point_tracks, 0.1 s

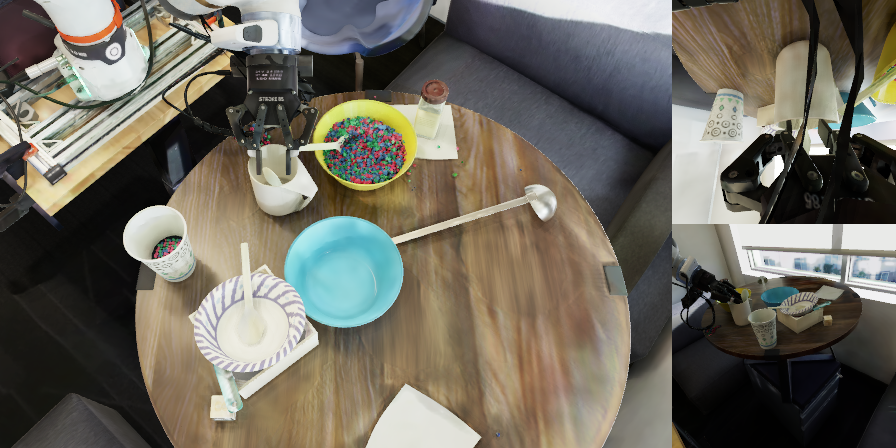R -96 -87 808, -1 98 18, 100 1 1, 41. Camera 786, 0 -45 -89
0: (272.7, 87.1, 0.787)
1: (253.8, 167.3, 0.808)
2: (293.6, 167.6, 0.809)

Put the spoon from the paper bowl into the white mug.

0: (271.4, 85.6, 0.786)
1: (252.9, 165.9, 0.807)
2: (292.4, 166.2, 0.807)
